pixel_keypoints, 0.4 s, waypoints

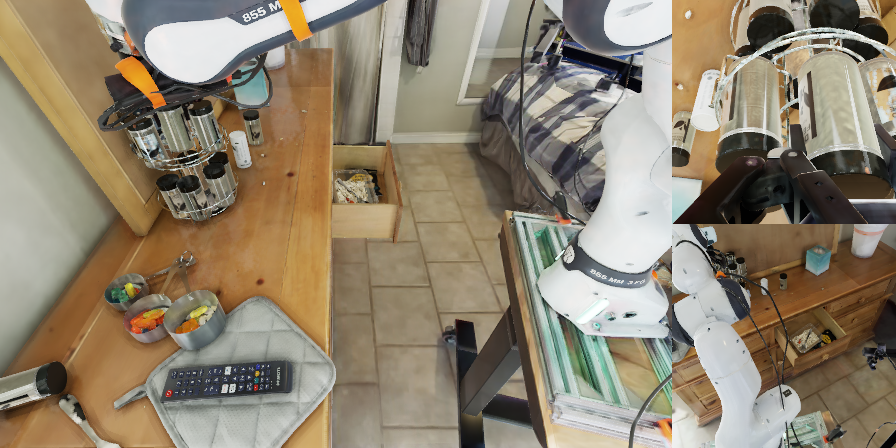R -288 -189 570, -24 34 91, -86 36 -36, 44. Camera 485, -2 -73 -69

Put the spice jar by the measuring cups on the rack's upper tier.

R320264508345341494331346520
